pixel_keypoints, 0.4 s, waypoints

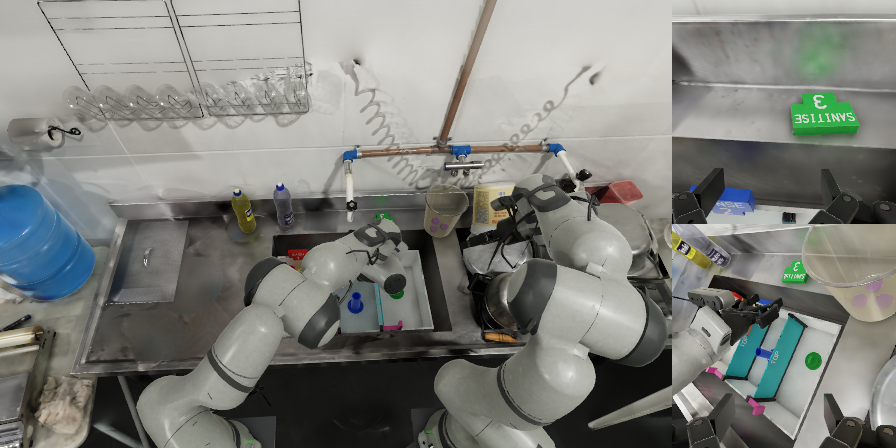R 406 61 1224, -61 30 73, 75 -10 66, 80. L 133 59 1459, -9 -33 94, 99 -9 6, 86. Camera 1250, 0 -56 -83

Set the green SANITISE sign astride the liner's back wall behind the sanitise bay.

R668513500622533498642527503 L561521492566502494537507492
